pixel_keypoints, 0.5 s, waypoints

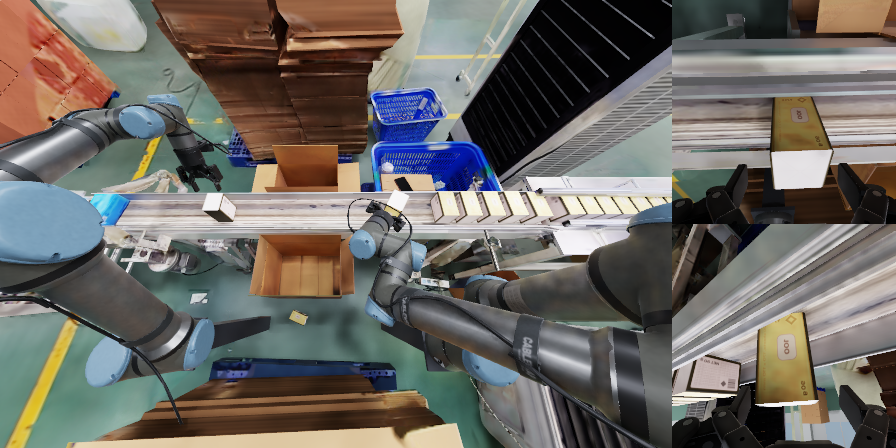R 216 -56 754, 46 -37 80, -80 -56 20, 88. L -517 -134 765, 4 78 63, 100 -3 -3, 87. Camera 779, -1 -40 -92

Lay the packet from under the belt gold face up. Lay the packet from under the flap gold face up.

R548498495567490494543470494 L362406513389450505360451503
